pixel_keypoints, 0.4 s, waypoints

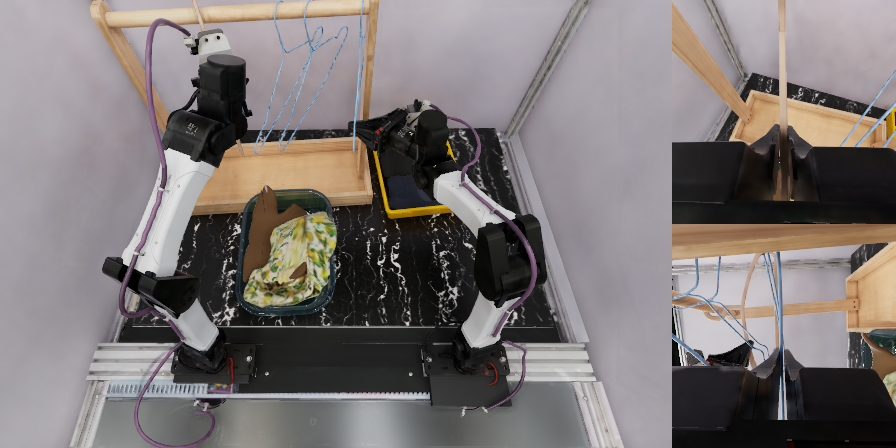R 45 -230 858, -74 -56 38, 3 54 84, 4. L -227 -255 754, -31 -63 71, 95 -28 16, 7. Camera 966, -2 -50 -86

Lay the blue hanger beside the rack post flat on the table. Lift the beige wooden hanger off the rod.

R559397404514351409515360404 L378362424380311423369315426
